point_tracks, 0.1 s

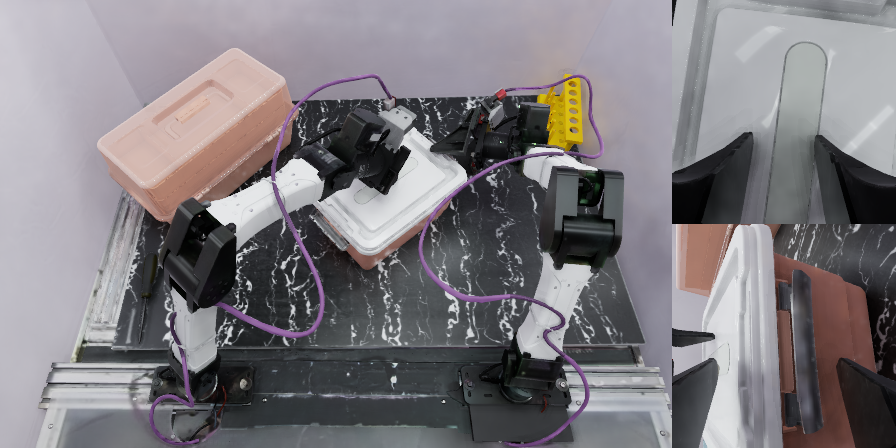R 234 -157 1011, -86 -22 46, 41 24 88, 89. L 104 -111 947, 57 -20 80, 72 58 -37, 49. Camera 941, -3 -50 -86
0: (496.2, 162.3, 0.955)
1: (435.8, 144.1, 0.963)
2: (446.0, 162.4, 1.059)
10: (355.0, 177.6, 0.852)
11: (398.5, 179.7, 0.935)
12: (373.3, 162.0, 0.960)

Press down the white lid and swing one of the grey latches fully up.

0: (497.0, 155.9, 0.939)
1: (435.6, 137.3, 0.945)
2: (445.9, 156.0, 1.043)
10: (355.9, 184.3, 0.870)
11: (395.9, 190.4, 0.958)
12: (371.2, 172.7, 0.984)
